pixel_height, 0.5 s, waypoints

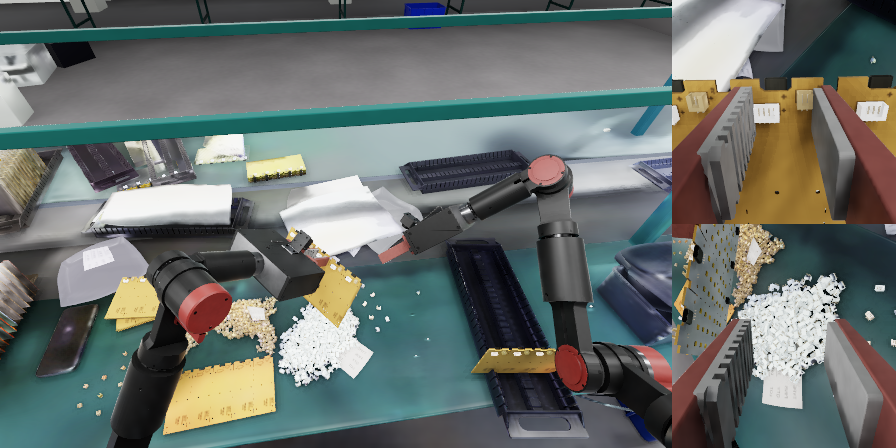R 103 486 404, -73 68 2, 51 54 67, 28. L -38 490 401, 55 61 57, 71 1 -70, 22. Base. Head 0 45. Camera 685, 0 70 71, 100 0 0

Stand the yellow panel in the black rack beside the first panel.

R345251223487506499499 L317257195500500500478 B500500500 E500499
